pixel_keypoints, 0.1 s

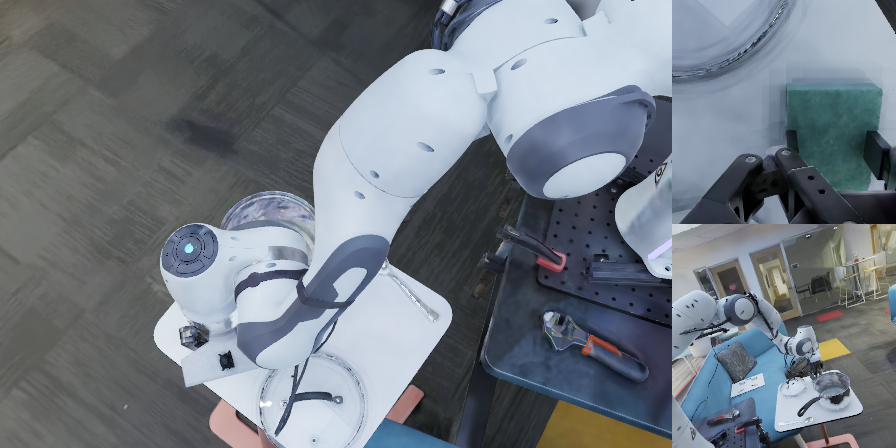R -170 198 992, 0 49 87, -96 23 -13, 50. Camera 974, 0 -50 -87

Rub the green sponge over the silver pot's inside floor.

R387640500409674498388682502
